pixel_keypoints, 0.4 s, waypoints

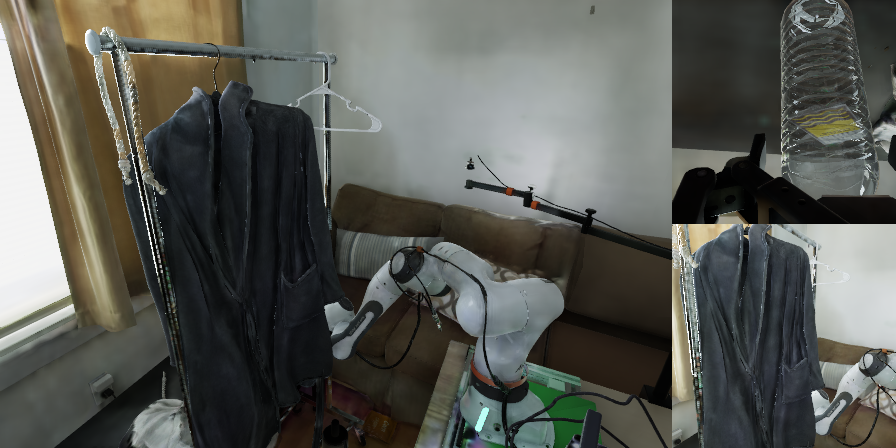R -204 491 1461, -69 61 39, -19 36 -91, 85. Camera 1145, 0 -93 -38

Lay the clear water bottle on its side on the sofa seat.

R466664501450675498442698506
